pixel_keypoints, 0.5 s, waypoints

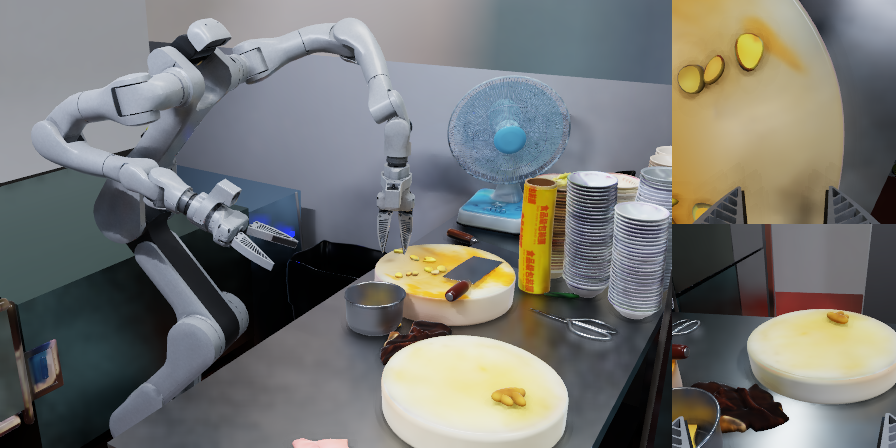R -125 68 1669, 87 46 -17, -35 34 -87, 119. L 162 66 2023, -1 94 34, -98 -7 17, 50. Camera 875, 0 -94 -34

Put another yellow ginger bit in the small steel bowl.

L565462529550520529577523528
